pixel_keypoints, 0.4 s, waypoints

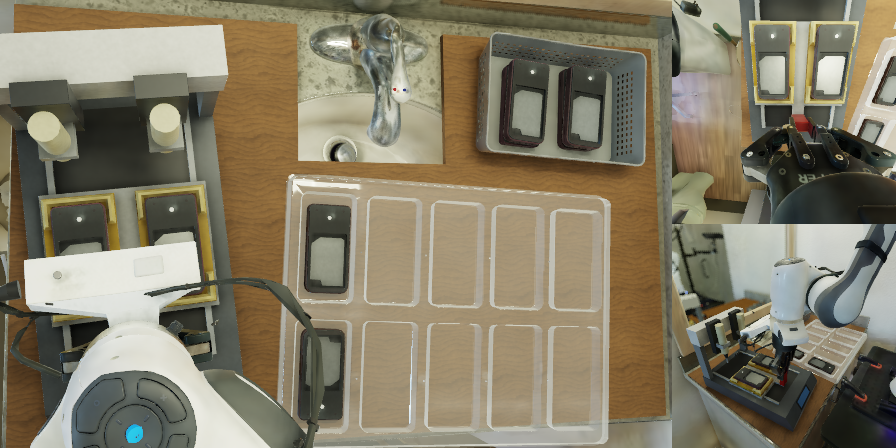R -203 123 724, -26 1 97, 96 -10 26, 27. Camera 868, 23 -7 -97

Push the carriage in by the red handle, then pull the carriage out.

R307782496301749503321745492
